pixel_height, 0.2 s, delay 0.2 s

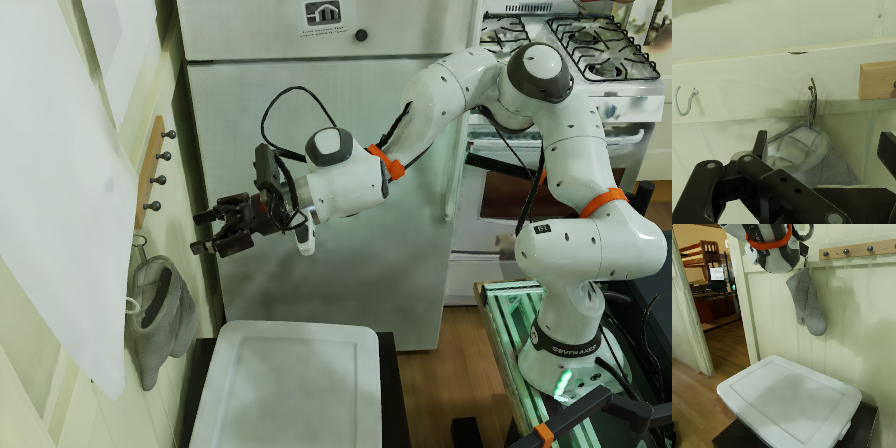R -246 762 855, -96 24 -16, -13 15 98, 88. Camera 1460, 0 65 76, 100 0 0

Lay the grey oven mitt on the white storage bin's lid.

R183238692501500500455
